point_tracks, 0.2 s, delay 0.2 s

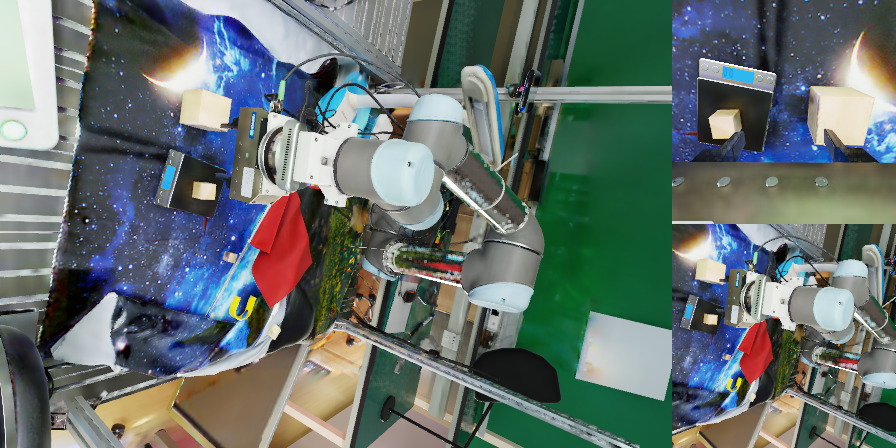R -197 -127 649, -79 -19 59, 15 -98 -12, 77. Camera 650, 79 19 -58
0: (270.5, 157.4, 0.578)
1: (220.4, 179.0, 0.654)
2: (227.0, 123.3, 0.643)

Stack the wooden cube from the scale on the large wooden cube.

0: (266.1, 205.9, 0.601)
1: (218.7, 221.6, 0.678)
2: (223.8, 167.8, 0.665)
